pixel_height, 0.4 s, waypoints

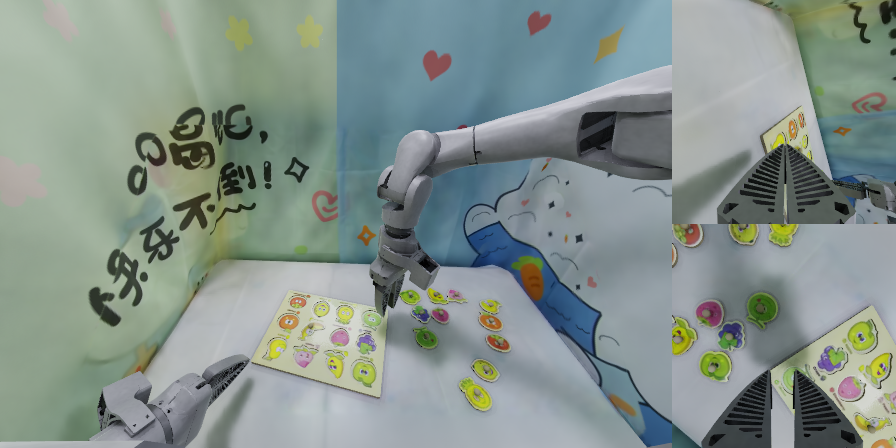R 130 528 421, 0 100 0, -74 0 -67, 32. L -196 515 275, 34 50 80, 35 -85 39, 0. Base. Camera 584, 0 54 84, 100 0 0

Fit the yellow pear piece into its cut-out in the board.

R438300056500501501502 L242361069500500500500
